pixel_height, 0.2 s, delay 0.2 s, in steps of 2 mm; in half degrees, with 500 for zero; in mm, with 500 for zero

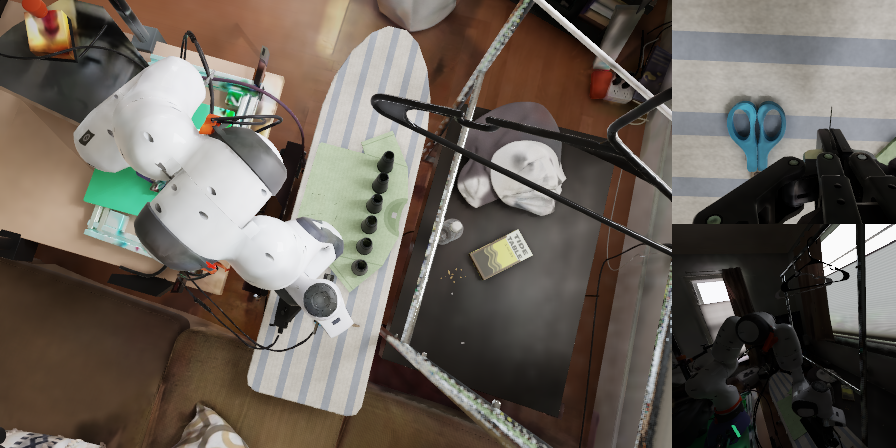R -30 1240 -10, 0 100 0, 23 0 97, 1. Camera 1425, 0 99 16, 100 0 0

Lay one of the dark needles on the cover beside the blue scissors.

R326301081500500501499
